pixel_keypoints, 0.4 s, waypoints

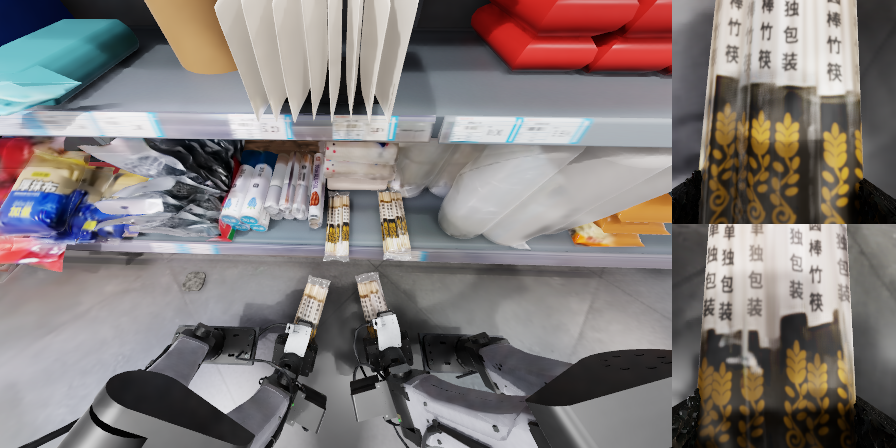R 129 312 534, 0 -2 100, 98 -18 0, 68. L -106 346 569, 8 -5 100, 97 22 -7, 68. Camera 740, 0 -50 -87

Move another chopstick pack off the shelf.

R548708606529662581544659584 L456711571476670557463663554
